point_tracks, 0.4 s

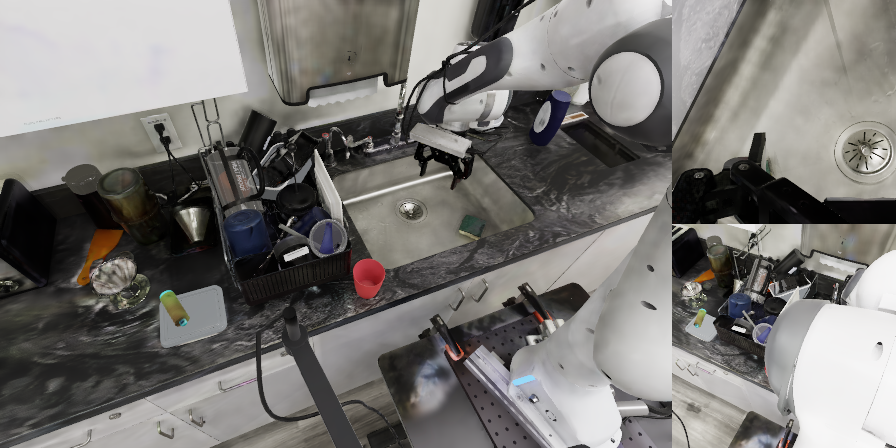R 274 -114 958, -3 75 66, -77 -44 47, 88. Camera 810, 0 -63 -78
0: (447.8, 141.7, 0.878)
1: (455.6, 189.6, 0.933)
2: (419.8, 174.3, 0.983)

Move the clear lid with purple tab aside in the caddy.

0: (422.0, 130.5, 0.772)
1: (433.9, 185.9, 0.821)
2: (398.9, 167.5, 0.883)
